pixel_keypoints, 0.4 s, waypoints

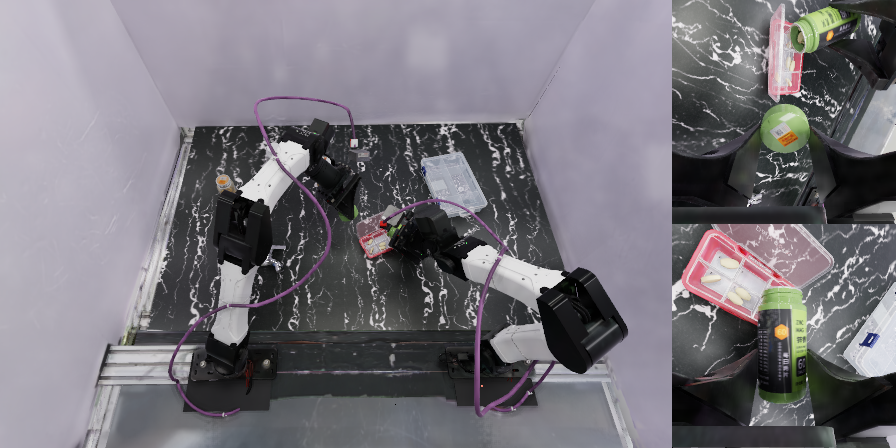R 197 42 998, -35 -17 92, 53 -85 4, 49. L 29 -35 974, 67 50 55, 43 34 -84, 48. Camera 952, -2 -50 -87

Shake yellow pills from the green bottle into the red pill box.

R604528501575520504577505496 L478442500513482519509478481
